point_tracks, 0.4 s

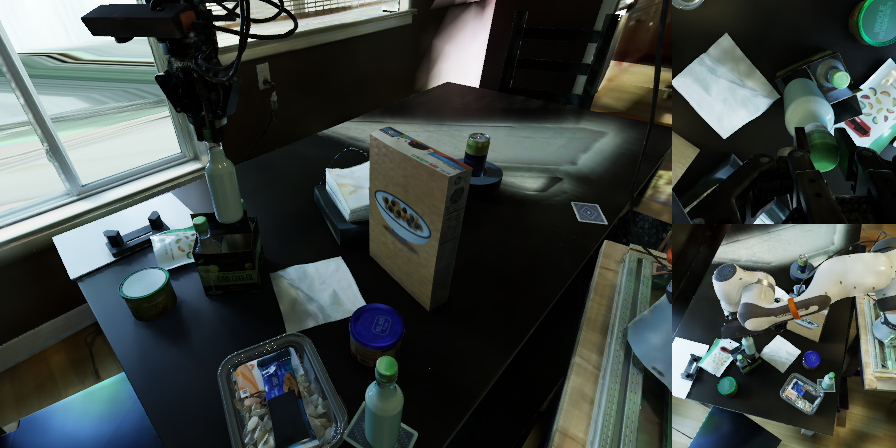R -194 -140 571, 3 83 56, -93 -17 31, 26. Camera 545, -4 -81 -59
0: (190.6, 48.4, 0.504)
1: (222.6, 134.8, 0.564)
2: (198.2, 131.9, 0.578)

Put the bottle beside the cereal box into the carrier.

0: (201.6, 84.3, 0.537)
1: (223.4, 161.3, 0.602)
2: (212.9, 159.7, 0.607)
